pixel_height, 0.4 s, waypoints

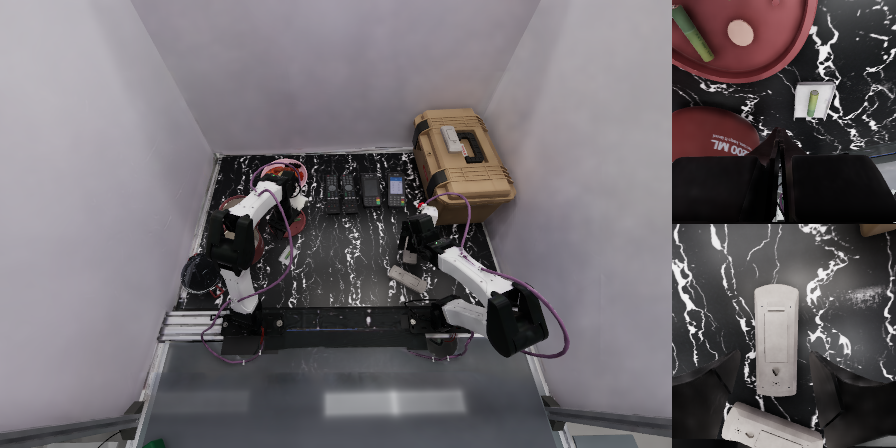R 273 896 442, 9 76 64, 99 2 -16, 68. L -199 881 468, -2 100 -3, 86 0 -51, 0. Camera 952, 0 86 50, 100 0 0

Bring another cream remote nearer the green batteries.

R413242053503502498499 L281236071500500500500
